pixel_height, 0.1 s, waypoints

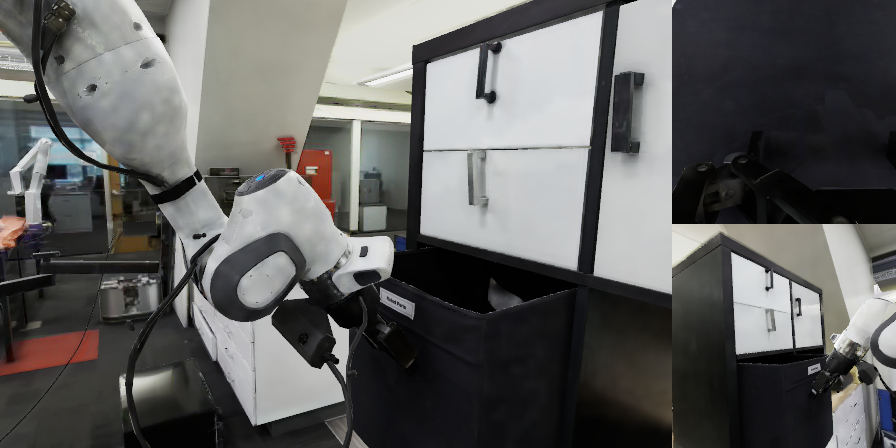R 94 293 598, 53 79 31, -47 -3 88, 88. Camera 539, 0 15 99, 100 -1 0

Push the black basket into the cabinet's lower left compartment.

R433348246498500503500
